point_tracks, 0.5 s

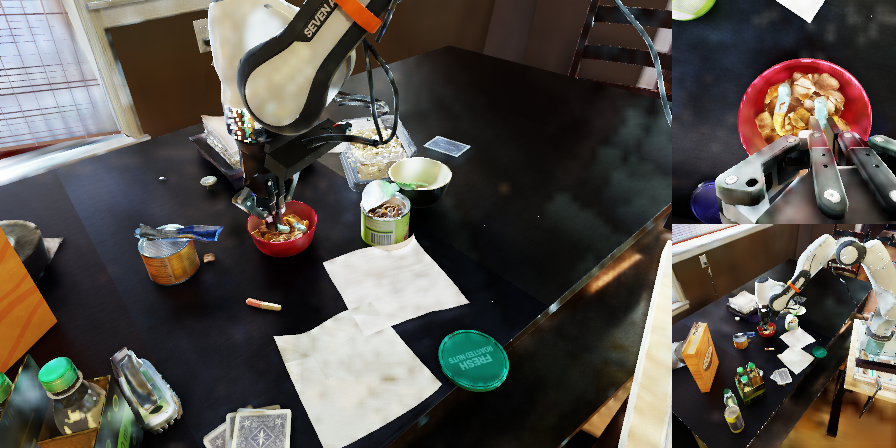R -102 -3 732, 5 79 61, -59 51 -62, 9. Camera 493, -4 -79 -61
0: (264.2, 158.6, 0.659)
1: (280.5, 218.0, 0.741)
2: (268.8, 226.9, 0.723)

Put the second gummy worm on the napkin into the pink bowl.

0: (264.9, 158.1, 0.656)
1: (284.5, 215.3, 0.743)
2: (266.4, 229.2, 0.715)
